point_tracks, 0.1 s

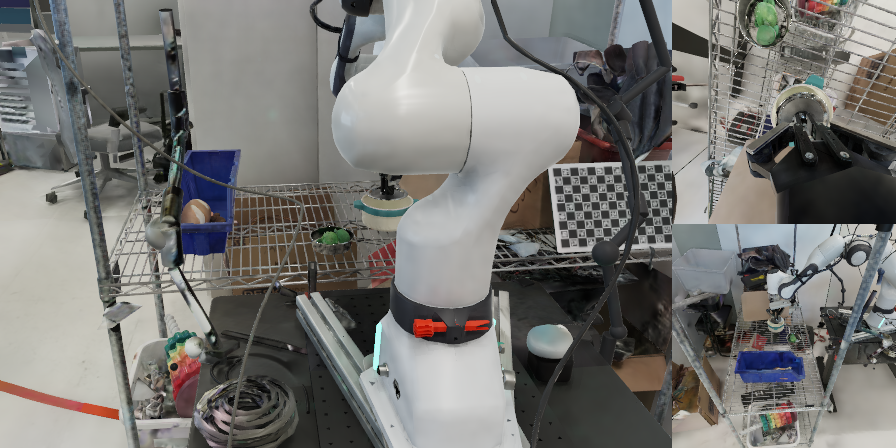R 123 -86 1408, 0 92 39, -43 -35 83, 17. Camera 568, 0 -92 -40
0: (389.3, 138.7, 1.362)
1: (391.3, 190.2, 1.393)
2: (383.6, 185.6, 1.423)

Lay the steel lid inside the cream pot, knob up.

0: (389.8, 139.1, 1.363)
1: (390.2, 189.4, 1.402)
2: (386.0, 186.9, 1.419)
